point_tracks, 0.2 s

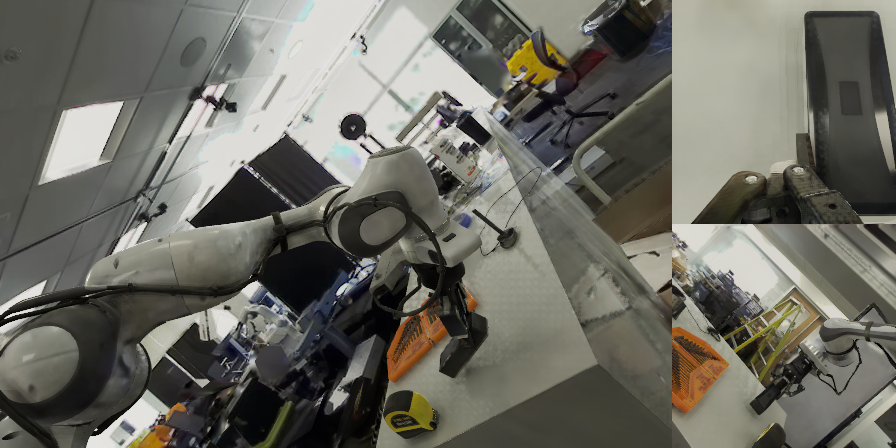R 227 186 678, 42 86 29, 28 -43 86, 48. Camera 408, -75 -66 -7
0: (442.6, 274.3, 0.643)
1: (466.2, 344.3, 0.649)
2: (466.1, 318.4, 0.707)

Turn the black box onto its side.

0: (406.7, 281.1, 0.668)
1: (444.7, 336.8, 0.679)
2: (445.6, 326.2, 0.703)
